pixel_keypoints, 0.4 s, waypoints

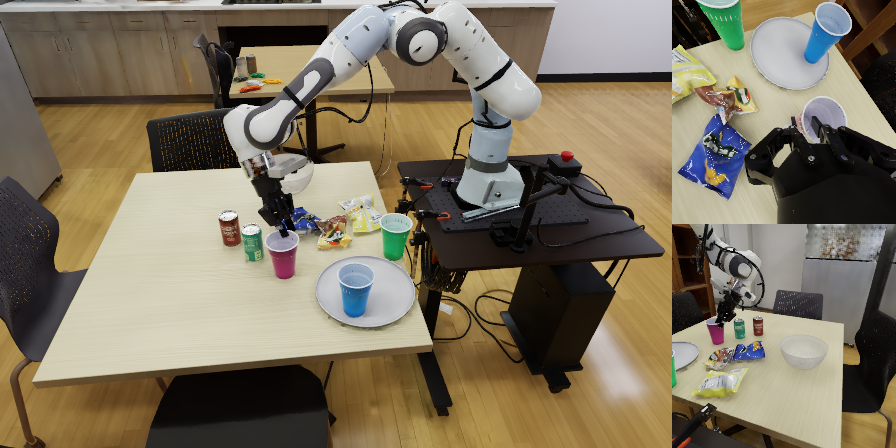R -132 17 1215, 38 90 22, -41 38 -83, 33. Camera 859, 0 -80 -60

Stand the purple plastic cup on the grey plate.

R438457503460512500452521505
